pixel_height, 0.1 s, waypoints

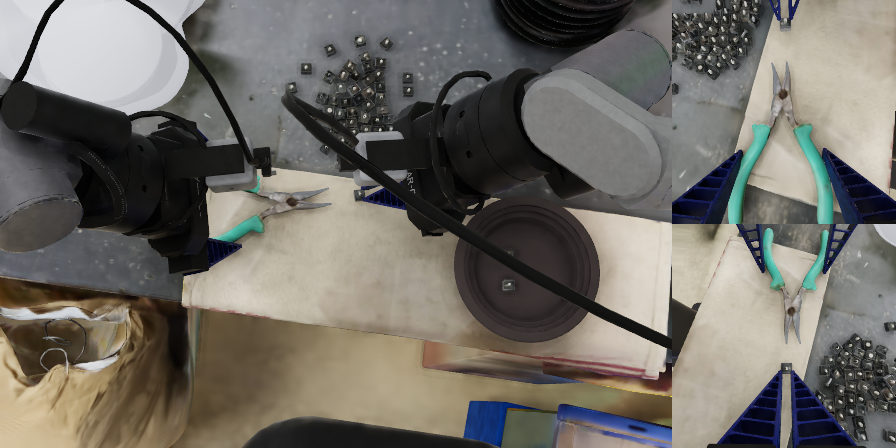R 86 834 200, -57 82 -9, -15 0 99, 11. L -54 858 189, 57 82 7, 11 0 -99, 82. Camera 875, 6 98 20, 100 -6 0

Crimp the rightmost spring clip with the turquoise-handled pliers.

R434215063500500500489 L232206017499500500460
